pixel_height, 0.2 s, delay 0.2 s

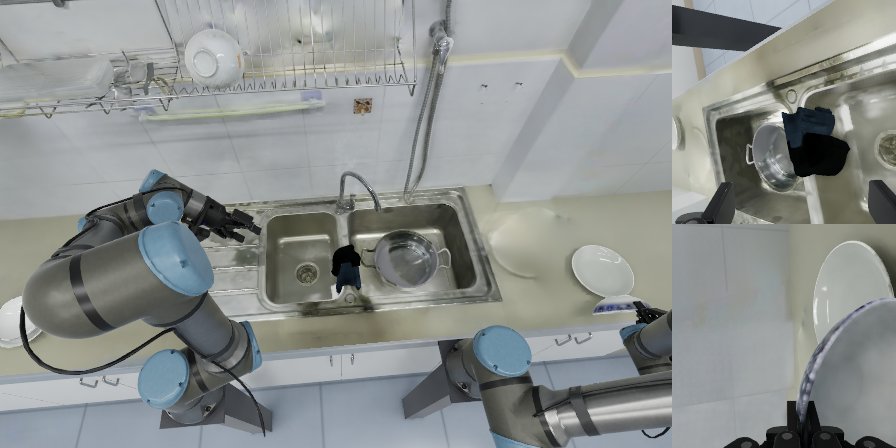R 891 1086 382, -6 31 95, 0 95 -31, 5. L -261 957 555, 69 71 -12, -70 71 12, 88. Camera 1266, -1 85 53, 100 1 0

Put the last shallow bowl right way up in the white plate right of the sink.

R636275189419492496495 L252236309
